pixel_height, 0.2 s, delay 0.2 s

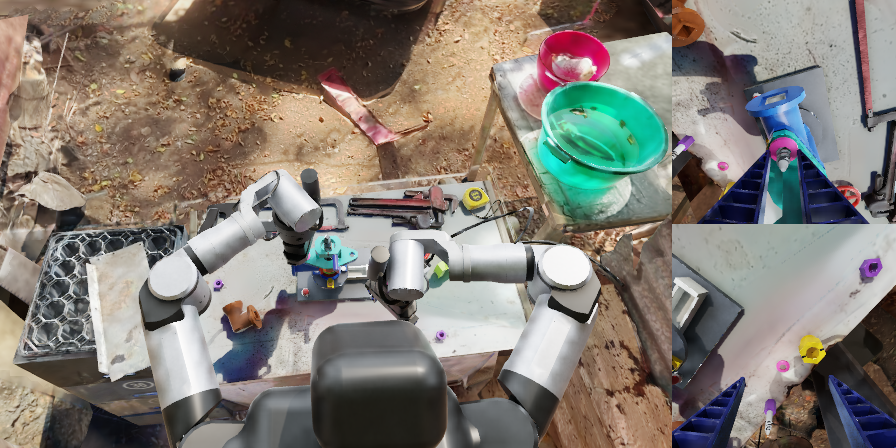R 109 1051 279, 1 100 0, 69 0 -72, 77. L -95 1020 418, -2 100 1, 22 0 98, 26. Camera 1204, -1 90 44, 100 2 0

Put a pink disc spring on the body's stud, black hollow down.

R388311154500500500499 L306255181500500500486
